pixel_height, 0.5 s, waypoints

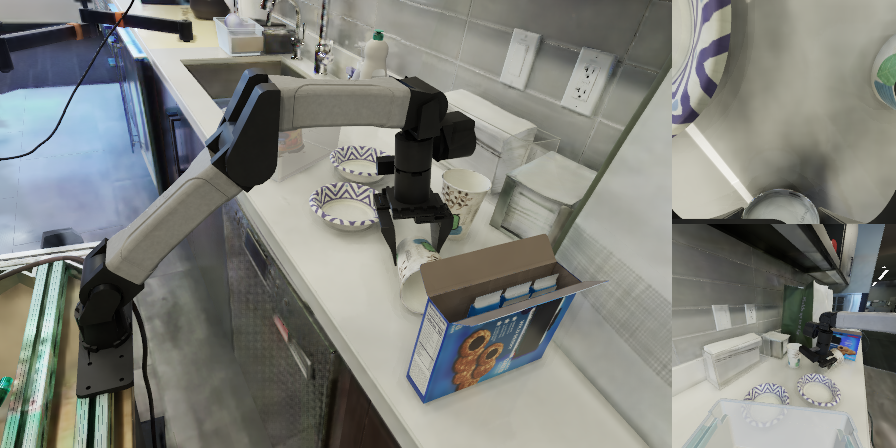R 168 435 559, 14 99 -4, 99 -14 6, 63. Camera 463, 5 56 83, 100 -9 0

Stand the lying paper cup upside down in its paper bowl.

R418241059503500494499
